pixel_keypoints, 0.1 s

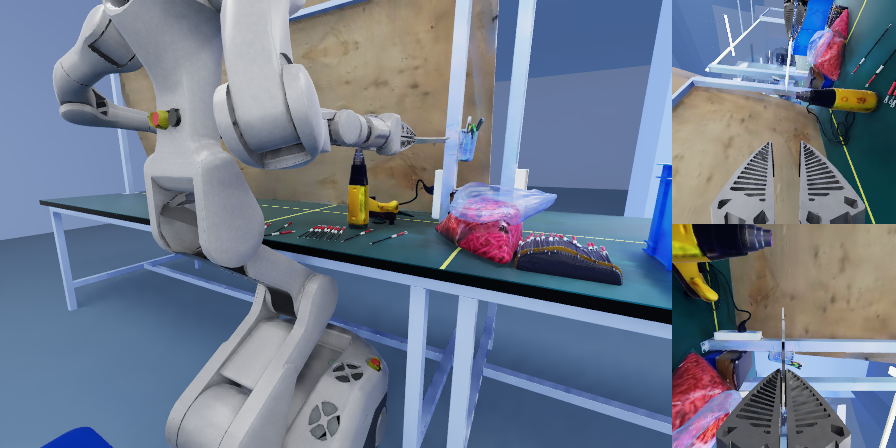R 216 -247 911, 66 -14 74, 1 -98 -19, 5. L -166 -322 1174, 98 4 18, -6 99 9, 41. Camera 253, 0 -98 -20

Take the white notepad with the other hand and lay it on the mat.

R546360507567369508567360510 L424366502456379501457359502
